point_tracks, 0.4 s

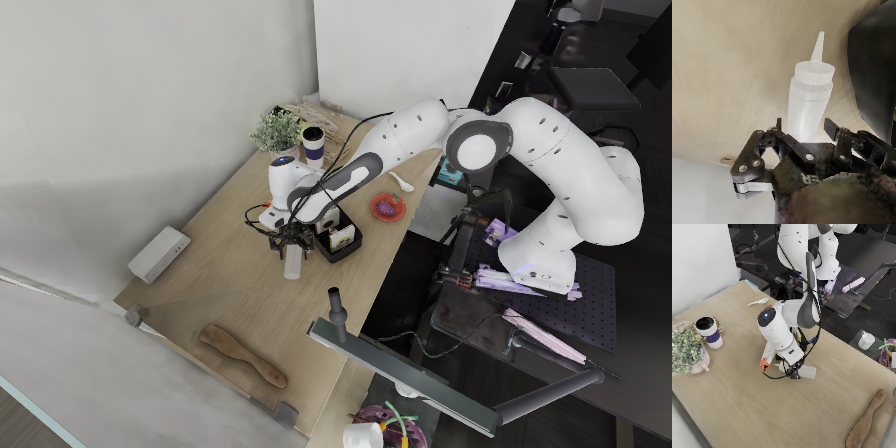R -143 110 946, -1 81 59, 100 0 1, 76. Camera 887, 0 -53 -85
0: (290.5, 228.2, 0.875)
1: (279.4, 256.7, 0.945)
2: (307.9, 256.7, 0.946)

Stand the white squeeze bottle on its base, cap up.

0: (290.5, 228.2, 0.875)
1: (286.0, 256.7, 0.945)
2: (301.4, 256.7, 0.946)
